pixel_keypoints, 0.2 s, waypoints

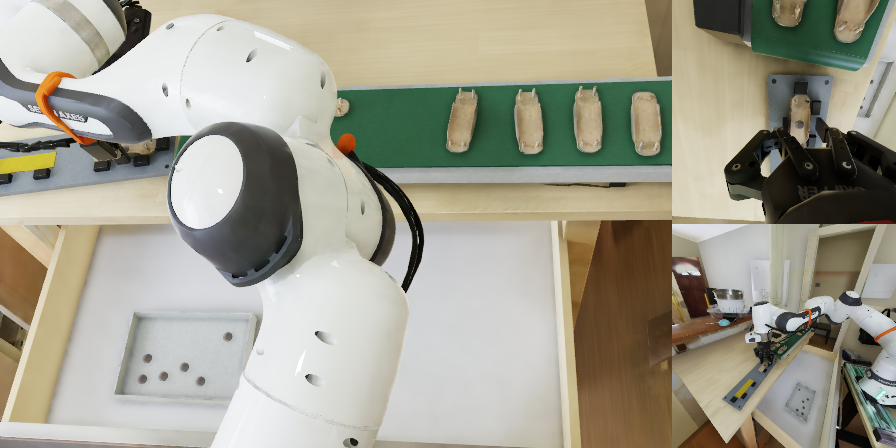R -309 -116 1091, 19 51 84, 3 85 -53, 48. Camera 848, -17 -49 -85

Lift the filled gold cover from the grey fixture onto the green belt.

R249302501290355501285408504
